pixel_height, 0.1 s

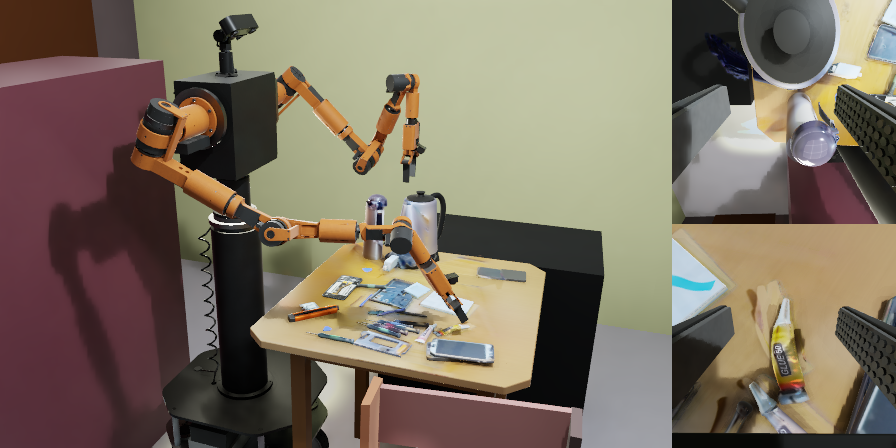R 336 838 1575, 52 84 14, 25 0 -97, 72. L 248 607 2105, -1 100 -2, -34 -2 -94, 73. Camera 890, 0 34 94, 100 0 0

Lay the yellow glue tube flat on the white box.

R459315050500500499460 L409179283
